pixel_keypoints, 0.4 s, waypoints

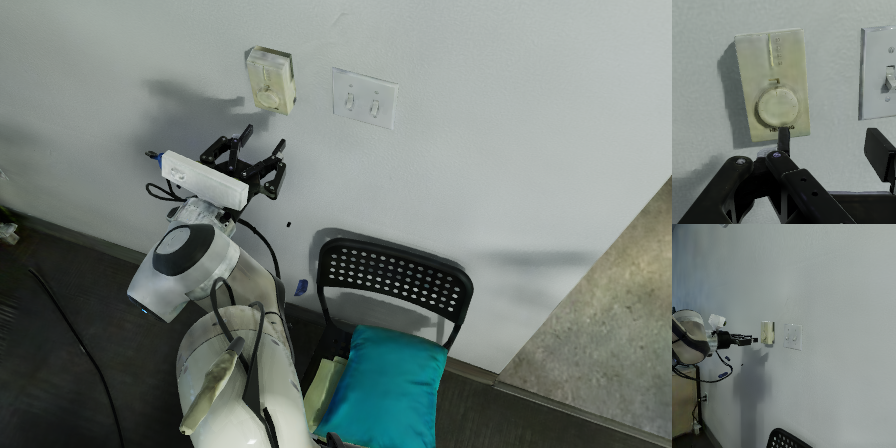R -118 -144 983, 43 -77 47, 90 41 -14, 59. Camera 1243, 0 -51 -86

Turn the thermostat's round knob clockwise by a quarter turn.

R397444508408354509448370508
